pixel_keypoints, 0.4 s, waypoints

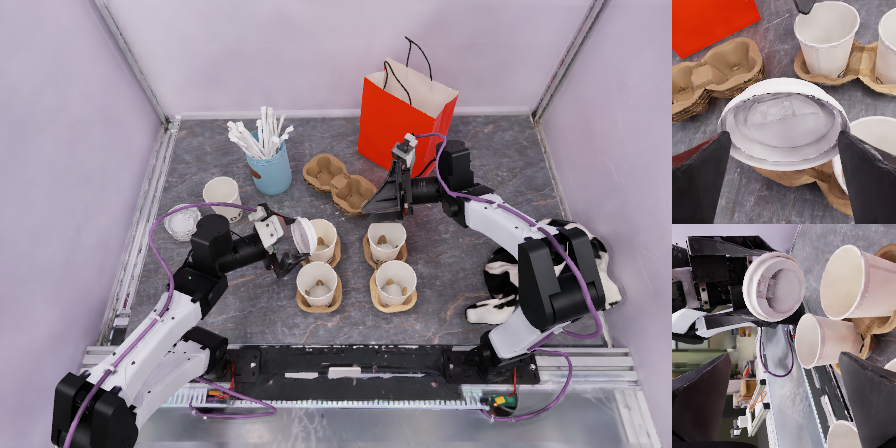R 72 -27 867, -98 8 19, 20 21 96, 85. L -80 29 869, 87 -31 39, 43 86 -28, 79. Camera 953, -3 -49 -87

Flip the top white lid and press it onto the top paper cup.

R574474531519465503518493508 L427551507491539485465477481
